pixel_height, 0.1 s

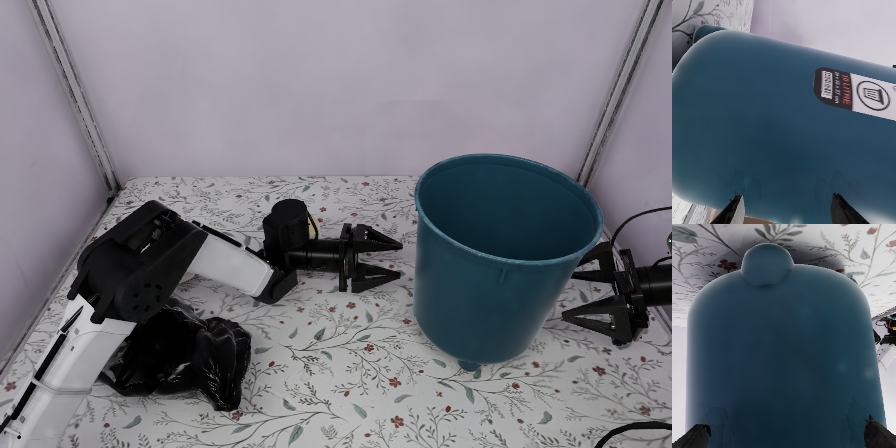R 346 522 455, -86 44 26, -31 -4 -95, 94. L 90 534 539, 99 -2 -13, 2 -96 27, 52. Camera 651, -1 64 77, 100 1 0

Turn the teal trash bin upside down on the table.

R560291131502502500501 L407264120502503498499
